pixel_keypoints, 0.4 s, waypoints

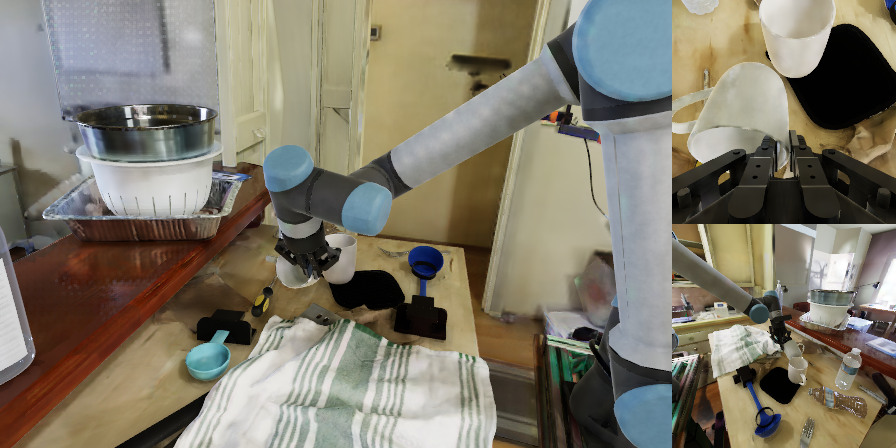R -47 92 887, 9 62 78, 96 15 -23, 9. Camera 520, 4 -93 -38

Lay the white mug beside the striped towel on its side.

R475548497481580512491576518
